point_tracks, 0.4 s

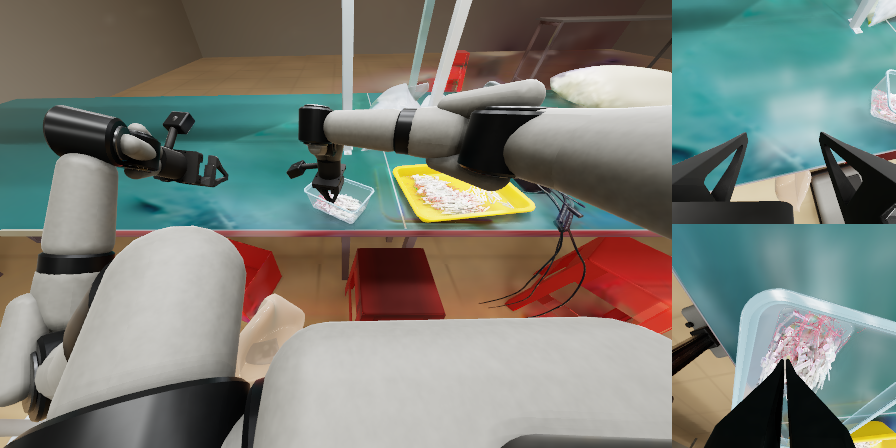R -14 -66 601, 2 69 72, 24 -71 66, 2. L -318 -123 528, 15 -2 99, 98 13 -15, 89. Base. Camera 424, -2 -69 -72
0: (329.0, 162.6, 0.514)
1: (330.0, 203.2, 0.594)
2: (332.0, 198.3, 0.608)
10: (161.3, 161.5, 0.409)
11: (227.8, 176.7, 0.520)
12: (188.8, 172.5, 0.536)
base: (0.000, 0.000, 0.000)

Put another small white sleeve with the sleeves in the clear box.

0: (328.8, 162.0, 0.513)
1: (330.0, 202.5, 0.593)
2: (331.7, 198.0, 0.606)
10: (161.2, 161.5, 0.409)
11: (227.8, 176.7, 0.520)
12: (188.8, 172.5, 0.536)
